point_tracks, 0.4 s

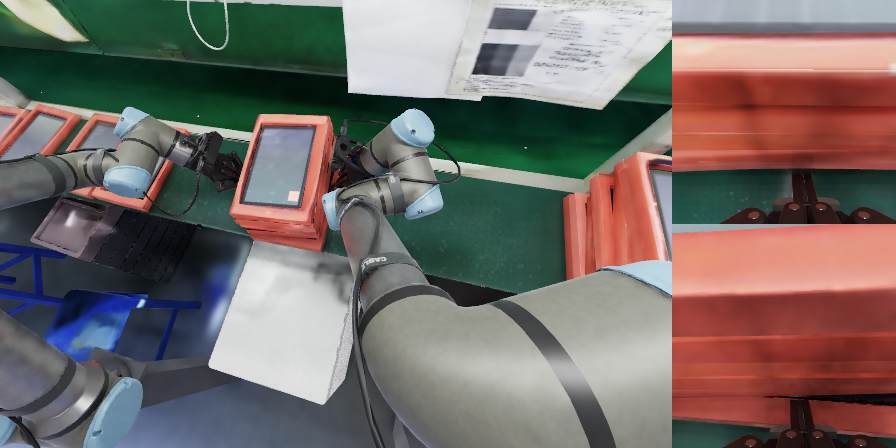R -3 -97 792, -50 24 83, 15 -92 36, 0. L -247 -118 838, 70 35 62, -15 92 -35, 0. Camera 739, -12 -38 -92
0: (359.9, 171.0, 0.693)
1: (334.2, 191.6, 0.789)
2: (335.3, 185.2, 0.796)
10: (210.1, 163.2, 0.763)
11: (249.6, 186.2, 0.834)
12: (251.3, 180.1, 0.841)

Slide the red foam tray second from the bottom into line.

0: (359.1, 173.5, 0.692)
1: (333.5, 193.8, 0.788)
2: (334.6, 187.3, 0.795)
10: (210.3, 166.1, 0.764)
11: (249.8, 188.8, 0.834)
12: (251.5, 182.7, 0.842)
